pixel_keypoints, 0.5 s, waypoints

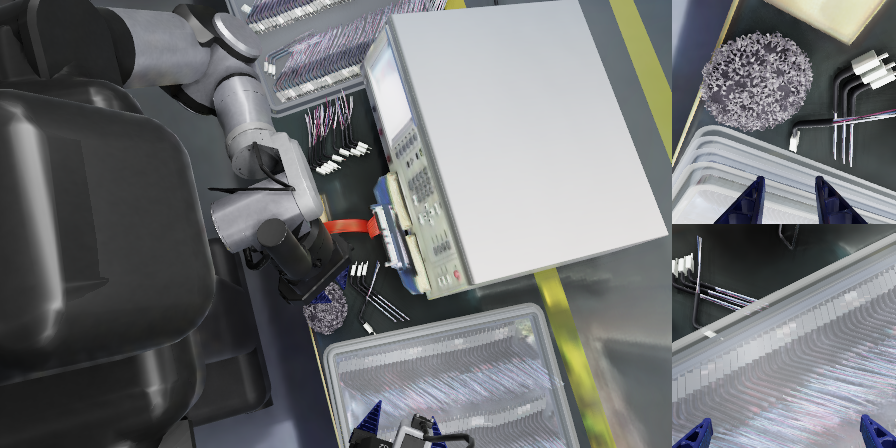R 103 281 845, 20 -53 83, 96 28 -5, 79. L -3 107 909, 24 42 88, 71 -69 14, 29. Camera 1019, 0 -19 -98

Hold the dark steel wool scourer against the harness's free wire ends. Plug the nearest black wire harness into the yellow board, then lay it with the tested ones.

R560877500536767500603799500 L479552500511574501487609501
